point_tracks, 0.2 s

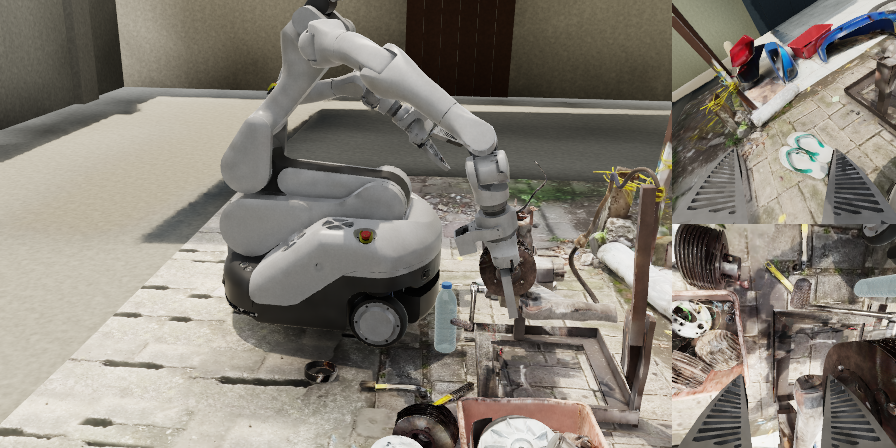R 402 173 1618, 26 85 45, 11 -49 87, 103. L 393 -228 2346, 79 61 9, -45 66 -60, 119. Base. Camera 1056, 0 -94 -34
0: (502.2, 255.6, 1.565)
1: (513.1, 315.0, 1.565)
2: (507.8, 284.1, 1.671)
10: (425.6, 133.5, 2.336)
11: (446.0, 168.6, 2.304)
12: (460.5, 143.6, 2.388)
base: (0.000, 0.000, 0.000)

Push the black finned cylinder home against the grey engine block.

0: (503.1, 252.8, 1.572)
1: (514.3, 311.8, 1.575)
2: (508.8, 279.7, 1.681)
10: (425.5, 133.6, 2.336)
11: (446.0, 168.8, 2.304)
12: (460.5, 143.6, 2.388)
